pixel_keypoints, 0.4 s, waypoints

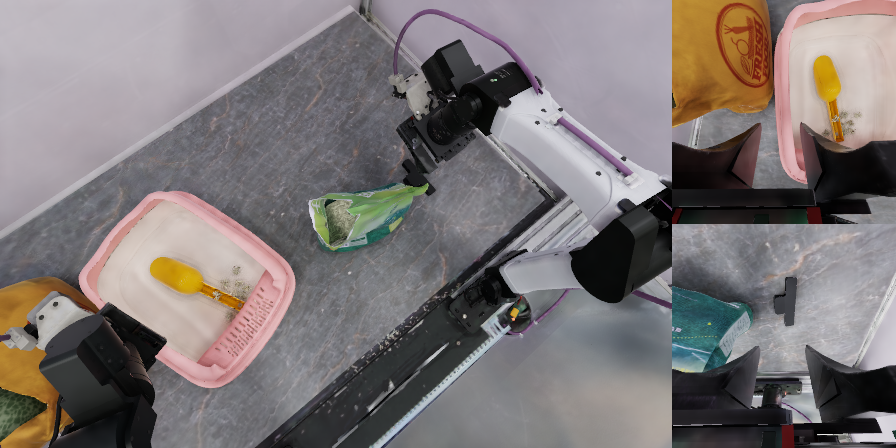R 189 -131 719, -17 6 98, 78 -60 17, 61. L -329 188 566, -61 -16 77, 60 -74 32, 48. Camera 801, 0 -27 -96

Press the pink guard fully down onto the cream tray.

R626376500579420499611382501 L335710673319650630292697626
